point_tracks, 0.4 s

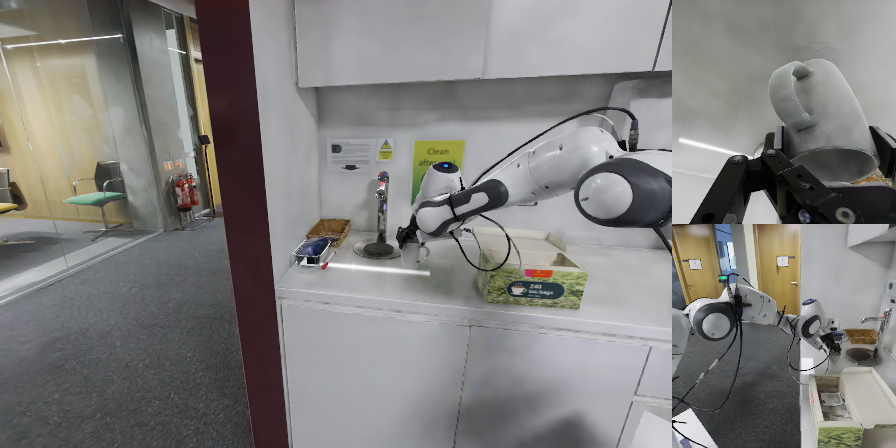R 259 77 1117, -10 68 73, -96 11 -24, 69. Camera 535, -2 -95 -31
0: (421.5, 222.6, 1.029)
1: (423.0, 244.7, 1.127)
2: (399.4, 248.1, 1.106)

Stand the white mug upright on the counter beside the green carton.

0: (438.0, 230.0, 0.940)
1: (445.1, 256.1, 1.017)
2: (428.8, 254.1, 1.034)
